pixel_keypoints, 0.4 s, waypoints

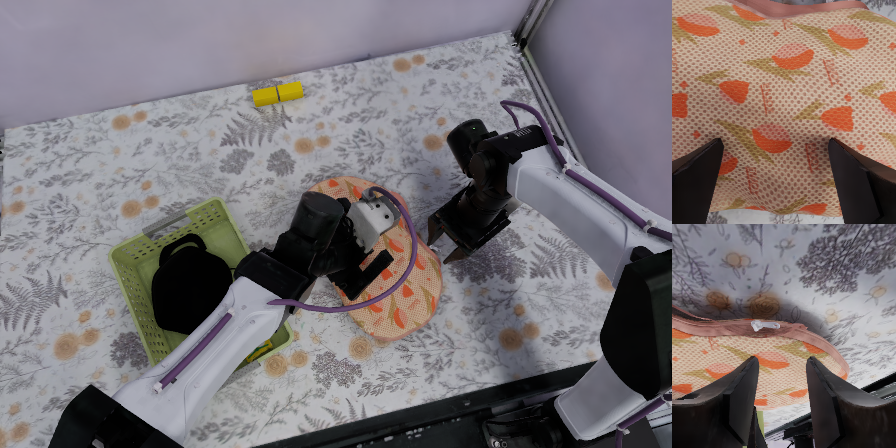R 183 40 737, -5 44 90, 62 72 -32, 38. L 41 54 730, 65 -12 75, 56 74 -36, 76. Camera 772, 0 -34 -94

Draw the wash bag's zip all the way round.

R630480492600502497620538501 L475574510538591512504524515
